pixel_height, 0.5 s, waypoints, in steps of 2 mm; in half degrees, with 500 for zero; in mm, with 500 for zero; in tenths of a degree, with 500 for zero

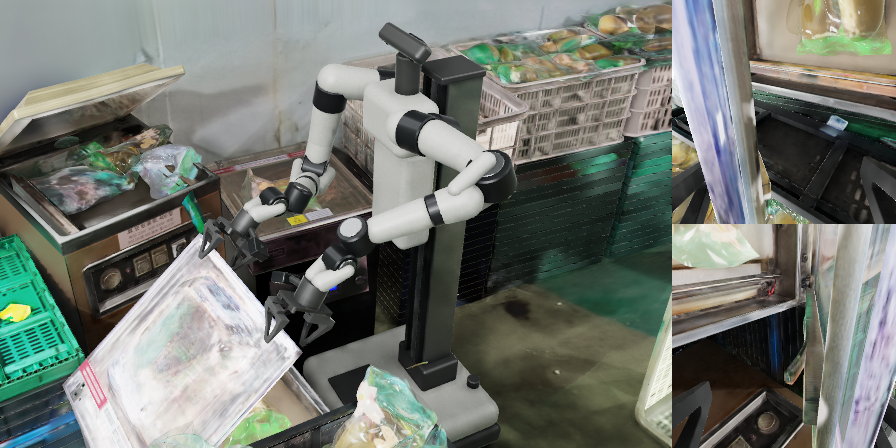R -274 1028 1351, -60 69 -39, -58 -72 -37, 90. L -99 1021 1084, -46 84 -29, 71 54 45, 90. Base. Camera 1916, 0 56 83, 100 0 0

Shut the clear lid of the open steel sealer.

R241282402504500493500 L311359406503500495499 B499500500
